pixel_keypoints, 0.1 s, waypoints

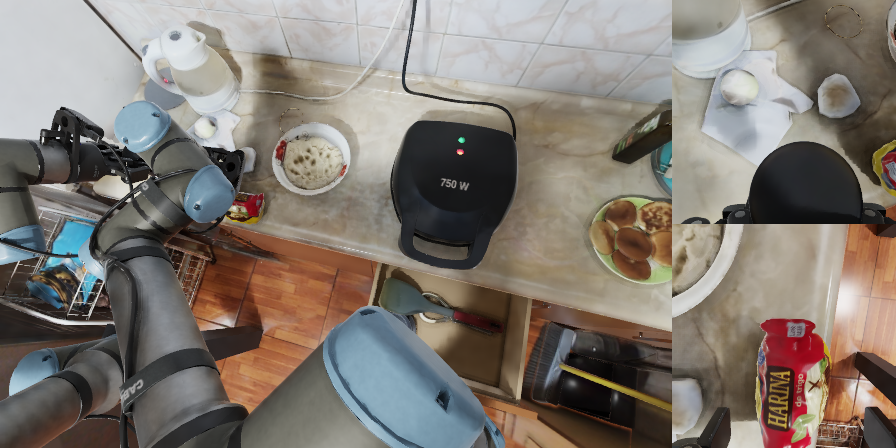R -247 -68 763, 13 25 96, -14 96 -24, 87. L -428 -141 734, 39 -19 90, 82 52 -25, 48. Camera 814, -13 -25 -96

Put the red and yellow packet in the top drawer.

R373432524403429521393495519 L256408501317411507309403494
